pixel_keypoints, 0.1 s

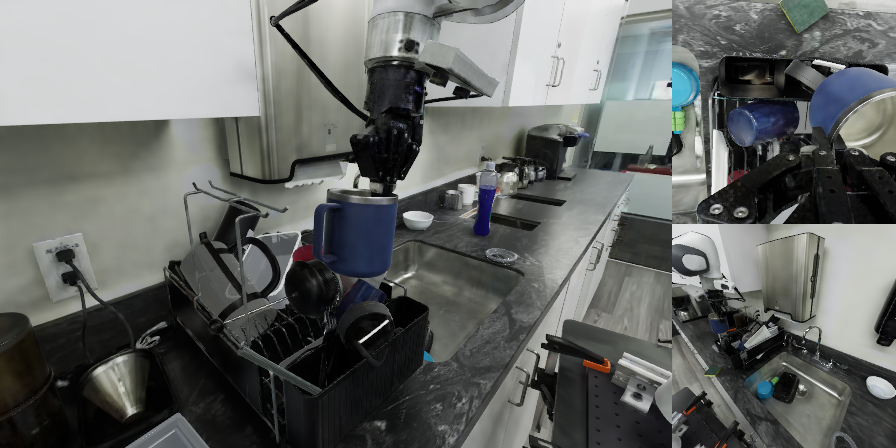R 61 -31 451, -10 97 20, -67 8 -74, 5. Camera 472, -1 -94 -34

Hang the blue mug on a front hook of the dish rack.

R542322502533460496524460506
